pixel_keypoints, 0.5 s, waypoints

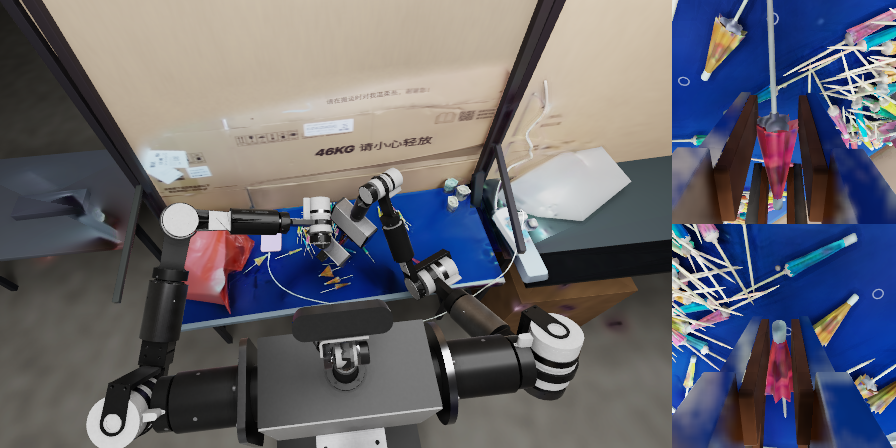R 25 53 1294, -21 45 87, 70 68 -19, 9. L -4 81 1289, 12 14 98, -71 -68 18, 17. Camera 1218, -3 -53 -85

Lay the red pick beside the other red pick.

R516499500505520499510527501 L494532500493529501505545499
